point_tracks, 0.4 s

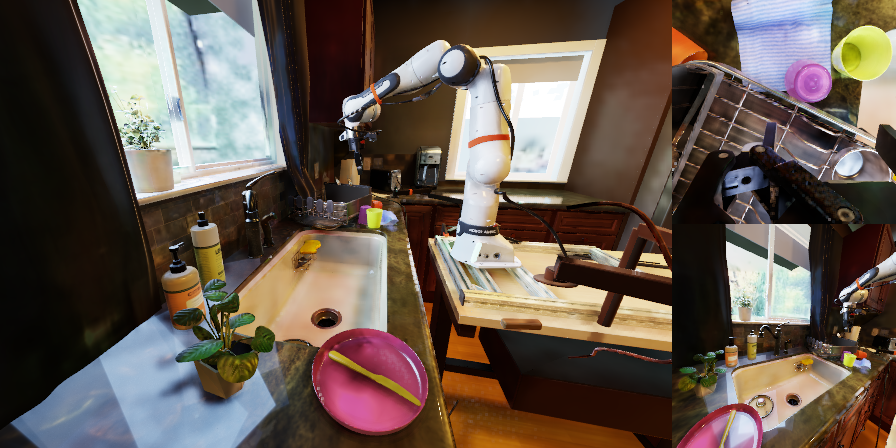R 122 -248 1196, 17 96 23, -15 26 -96, 78. Camera 377, 0 -95 -31
0: (357.0, 148.6, 1.169)
1: (361.1, 173.1, 1.243)
2: (360.1, 174.2, 1.150)

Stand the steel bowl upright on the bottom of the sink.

0: (341.5, 168.1, 1.197)
1: (341.9, 192.9, 1.233)
2: (340.8, 192.1, 1.176)
